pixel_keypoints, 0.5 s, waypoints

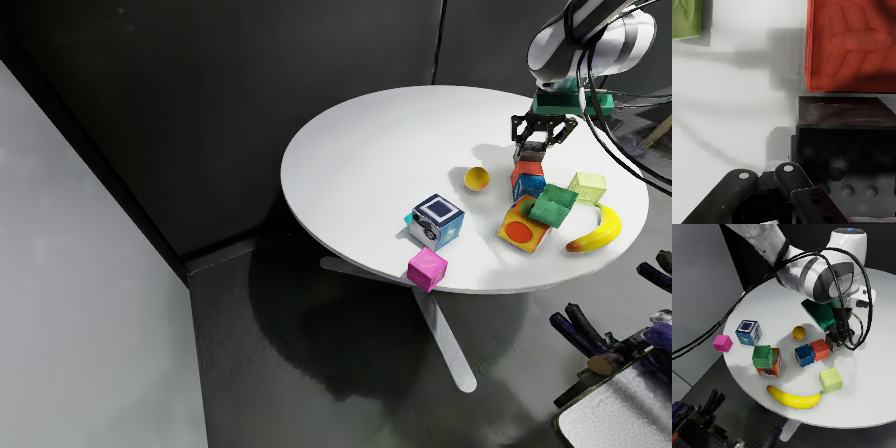R 505 -186 776, 8 72 69, -96 -13 25, 50. Camera 524, -8 -70 -71

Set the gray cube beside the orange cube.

R707326513695392521683391508
